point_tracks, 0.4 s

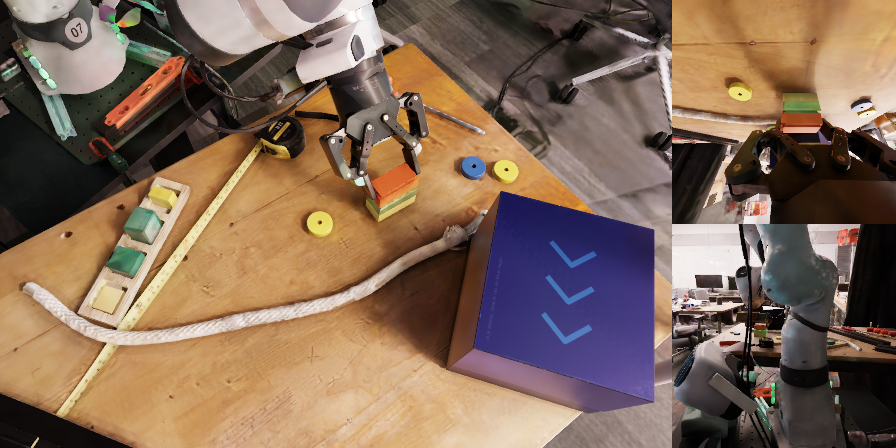R 75 -56 627, 34 83 44, 84 -48 25, 64. Camera 588, 0 -46 -89
0: (363.7, 97.7, 0.574)
1: (366.2, 196.7, 0.617)
2: (416.8, 168.3, 0.637)

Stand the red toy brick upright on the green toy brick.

0: (364.4, 114.9, 0.599)
1: (377.9, 201.2, 0.650)
2: (402.6, 186.8, 0.661)
